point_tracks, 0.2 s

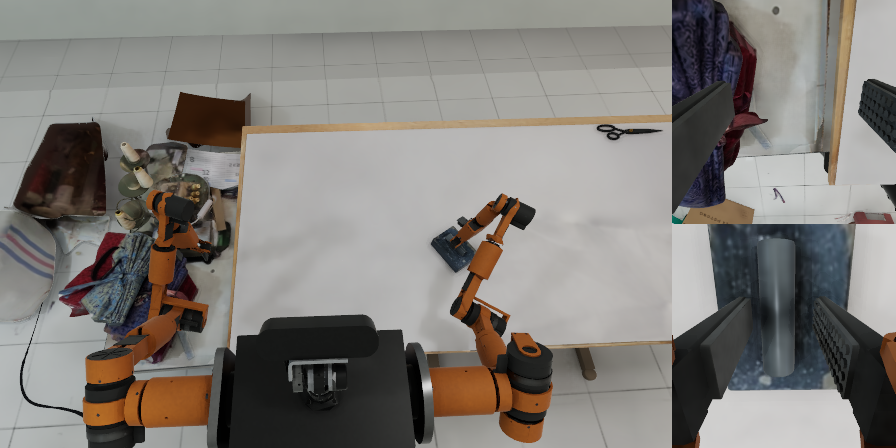R 422 63 1422, -8 37 92, 83 -49 27, 38. L -440 106 1277, -1 50 87, 100 0 2, 72. Camera 1359, 1 -48 -88
0: (471.5, 229.8, 1.312)
1: (451.9, 246.6, 1.415)
2: (464.6, 238.2, 1.430)
10: (182.0, 240.0, 1.173)
11: (208.9, 258.0, 1.278)
12: (179.0, 258.1, 1.276)

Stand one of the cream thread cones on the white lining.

0: (472.7, 229.1, 1.303)
1: (449.2, 248.6, 1.402)
2: (469.4, 235.1, 1.427)
10: (182.0, 239.9, 1.173)
11: (208.9, 257.9, 1.278)
12: (179.0, 258.1, 1.276)
